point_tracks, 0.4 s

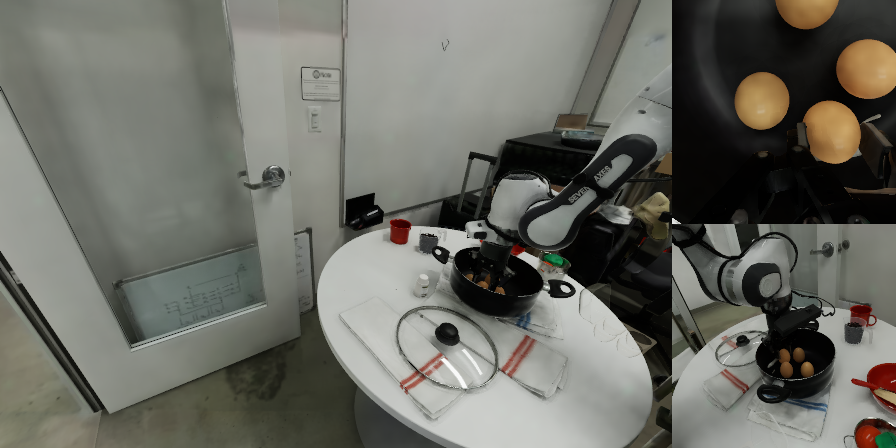R 440 188 811, -2 89 45, 50 40 -77, 39. Camera 602, 2 -88 -47
0: (494.1, 252.8, 0.757)
1: (473.9, 281.0, 0.834)
2: (491.8, 292.3, 0.789)

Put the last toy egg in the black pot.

0: (492.4, 255.9, 0.760)
1: (477.9, 286.9, 0.824)
2: (484.0, 290.9, 0.809)
